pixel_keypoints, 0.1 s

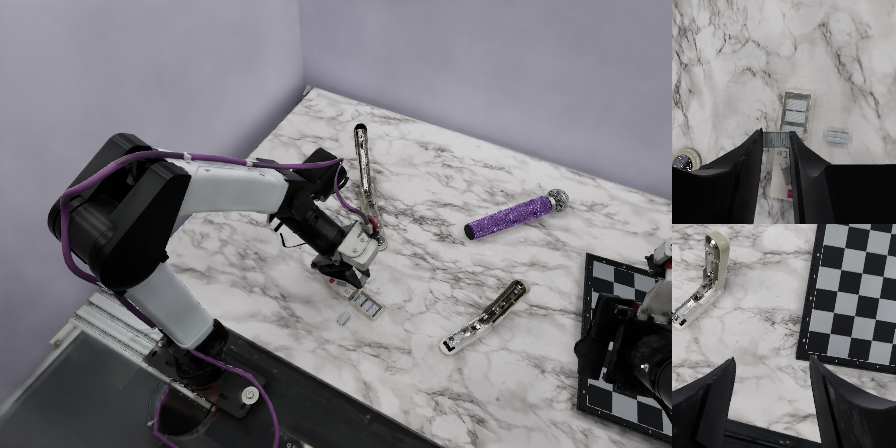R 346 160 546, 16 -15 97, 98 16 -14, 59. L 45 94 749, 73 65 23, -55 75 -38, 21. Camera 726, -1 -61 -79

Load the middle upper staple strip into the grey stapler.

R825765500736677501806698499 L474498513521571519529548522
